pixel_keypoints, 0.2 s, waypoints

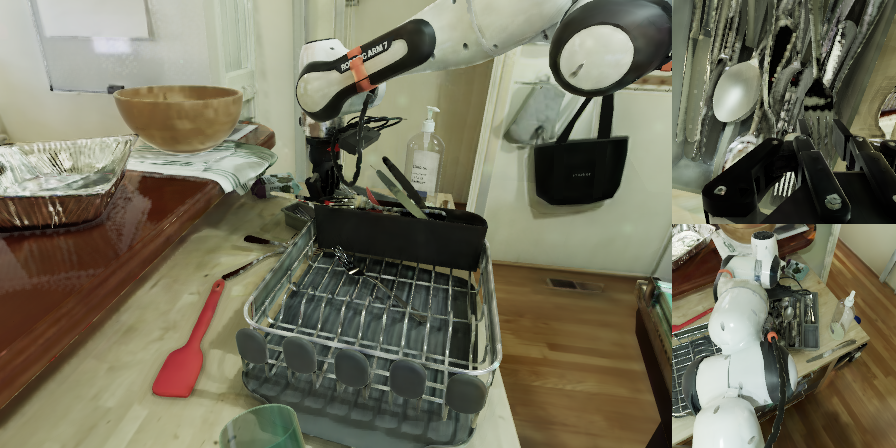R -22 -37 924, 3 91 42, -42 39 -82, 23. Camera 454, 3 -89 -45

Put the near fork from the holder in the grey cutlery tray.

R488399499495469505484483492
